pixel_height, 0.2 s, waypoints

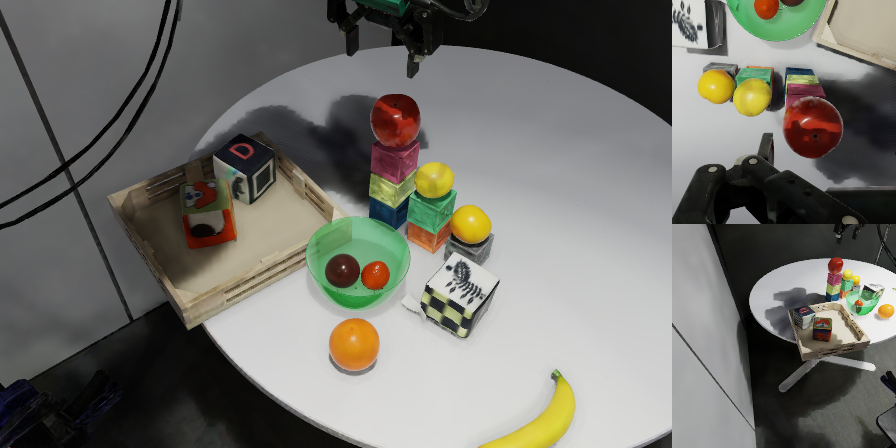R 60 426 691, 5 100 8, -83 -1 56, 87. Camera 746, 0 73 69, 100 0 0

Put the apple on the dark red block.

done
